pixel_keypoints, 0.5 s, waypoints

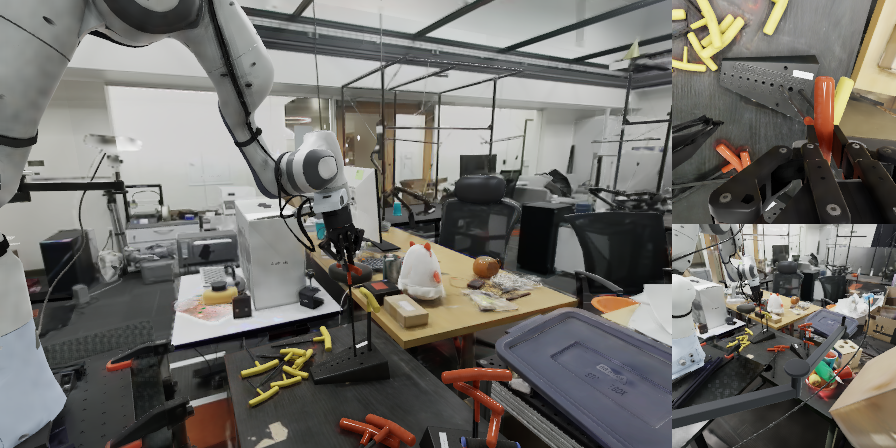R 33 110 855, 21 94 25, 82 -32 48, 17. Camera 570, -2 -98 -20

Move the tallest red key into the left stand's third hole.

R513505487516572496523568483
